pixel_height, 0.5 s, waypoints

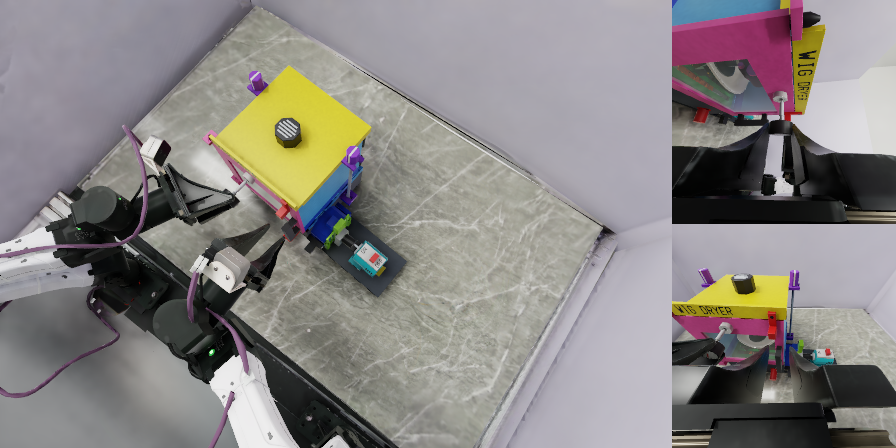R -114 620 137, 58 -2 81, 81 -1 -58, 33. L -197 629 213, 88 5 47, 11 -99 -9, 34. Camera 883, 0 97 25, 100 0 0

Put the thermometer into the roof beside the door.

R271236263500500500501 L230194252500500501486
